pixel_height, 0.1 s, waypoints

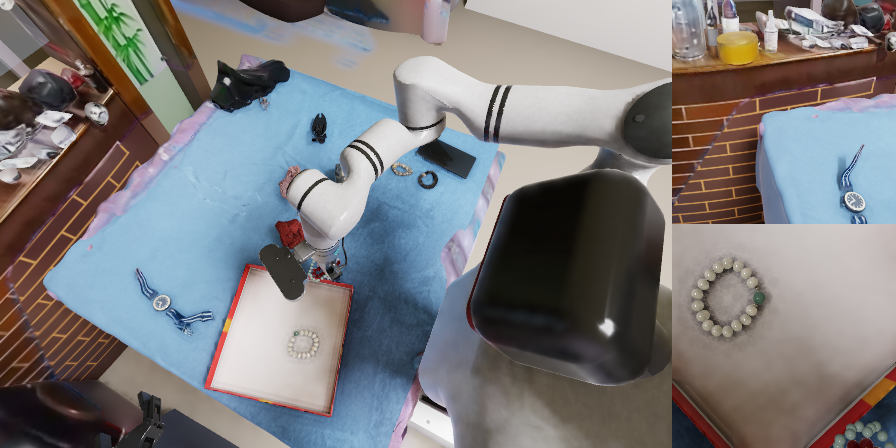R -20 664 182, 0 100 1, -60 -1 80, 29. L -300 524 -84, -61 57 54, 66 -1 75, 64. Camera 756, 0 92 40, 100 0 0

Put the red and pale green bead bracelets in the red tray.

R322280090499517499493
